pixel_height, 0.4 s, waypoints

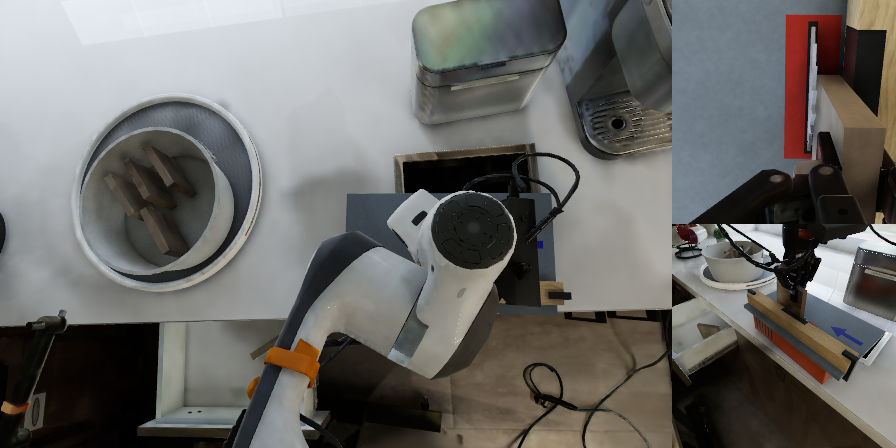R 61 709 54, 1 100 -2, -5 -2 -100, 17. Camera 881, -16 97 18, 99 16 0

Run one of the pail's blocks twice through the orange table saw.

R424270171499498496483
